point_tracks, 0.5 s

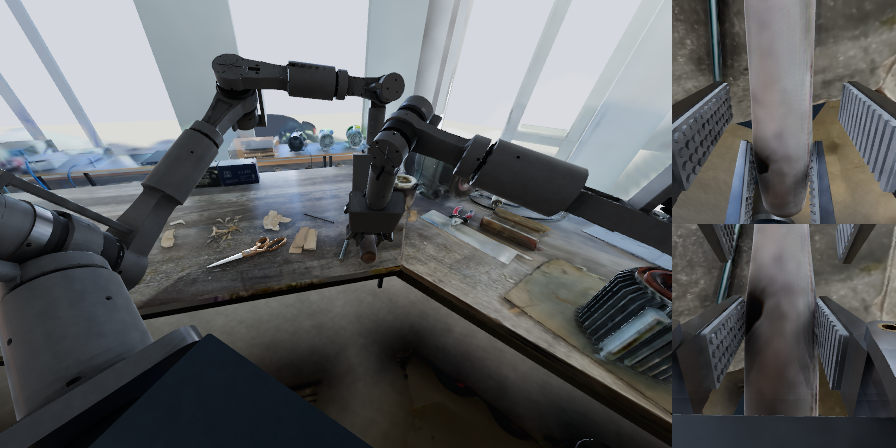R 80 43 581, 4 42 91, 100 3 -6, 39. L 86 14 621, -2 92 39, 100 4 -6, 61. Base. Head 29 36. Camera 460, 0 -82 -58
0: (372.1, 220.5, 0.472)
1: (355.6, 240.6, 0.583)
2: (379.0, 241.4, 0.579)
10: (371.0, 185.6, 0.573)
11: (382.8, 229.8, 0.618)
12: (352.7, 228.5, 0.623)
base: (0.000, 0.000, 0.000)
head: (0.503, 0.620)

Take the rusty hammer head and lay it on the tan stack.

0: (372.1, 220.6, 0.472)
1: (363.3, 240.9, 0.582)
2: (371.3, 241.2, 0.581)
10: (370.7, 188.9, 0.576)
11: (382.5, 232.7, 0.621)
12: (352.4, 231.4, 0.626)
head: (0.501, 0.618)
